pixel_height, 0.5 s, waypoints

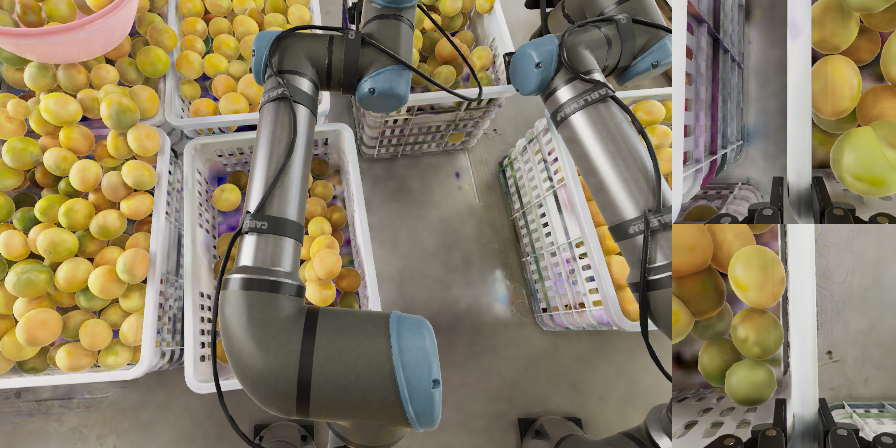R 405 689 552, -2 99 17, 99 0 11, 21. L 74 679 507, -1 98 19, 99 -1 12, 21. Camera 958, 1 96 29, 100 -1 0

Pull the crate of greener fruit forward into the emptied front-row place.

R517079269501500500500 L367087275500500500499
